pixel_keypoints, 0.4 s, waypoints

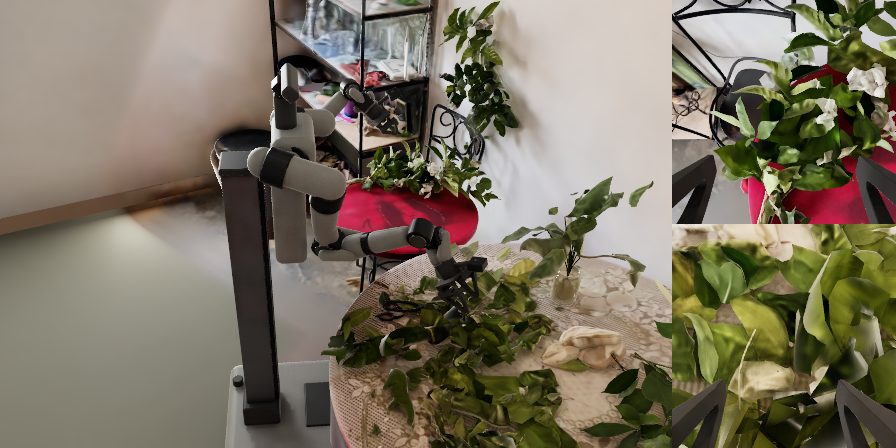R 358 206 1706, 57 82 12, -53 47 -71, 71. L 192 -352 2289, 59 40 70, 42 59 -69, 89. Base. Camera 1256, 0 -83 -56

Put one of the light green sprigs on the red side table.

R608560505640600505624630503 L535328500 B500500500
